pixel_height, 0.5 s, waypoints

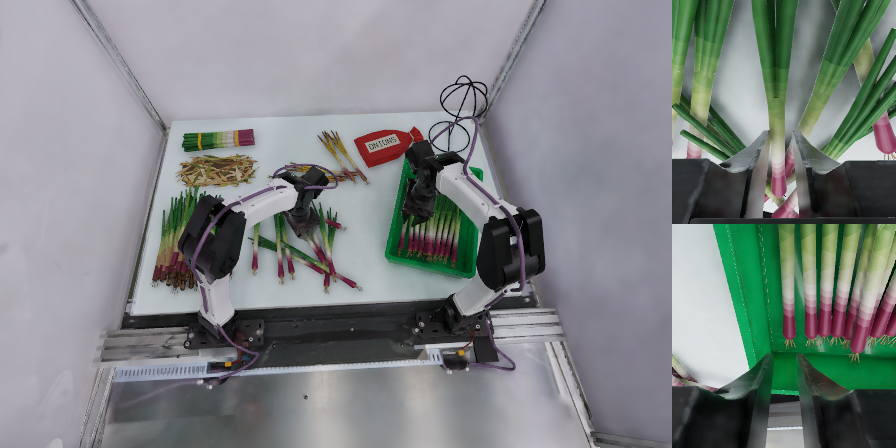R 200 859 451, -5 99 14, 96 8 -27, 19. L -95 924 439, -9 99 15, 82 -1 57, 20. Camera 963, -1 89 45, 100 1 0

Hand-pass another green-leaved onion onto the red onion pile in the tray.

R410220104500500500499 L305236028498499502499
